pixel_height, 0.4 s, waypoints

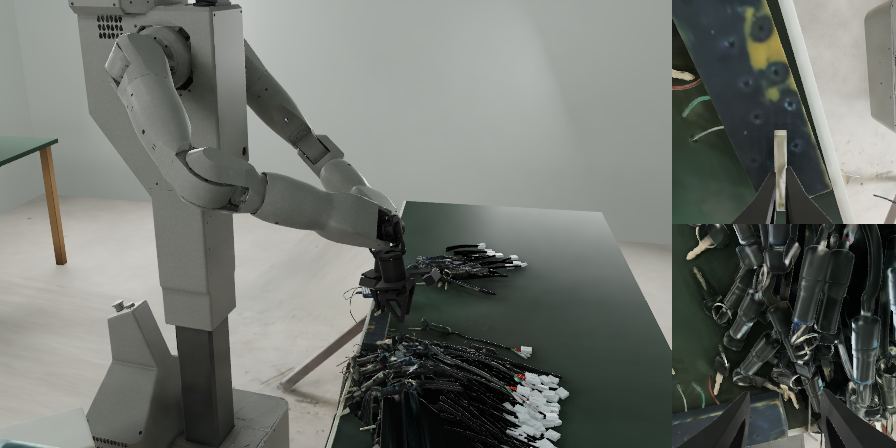R 156 763 1476, 22 97 -10, -40 0 -92, 43. L 118 837 1654, -8 99 -14, -87 0 49, 6. Camera 881, 0 34 94, 100 0 0

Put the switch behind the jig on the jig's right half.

R401314116500500500501 L381307046500500500519
